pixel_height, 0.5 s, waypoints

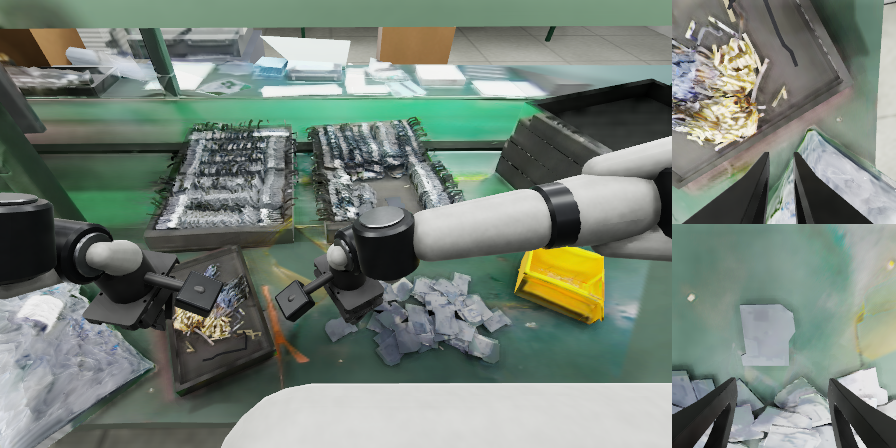R 18 496 290, 0 100 1, -51 -1 86, 57. L -246 431 229, 1 100 0, -17 0 -98, 15. Base. Camera 535, 0 72 70, 100 0 0

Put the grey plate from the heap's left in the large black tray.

R339321027498496501501 L161320104500501499501 B500500500
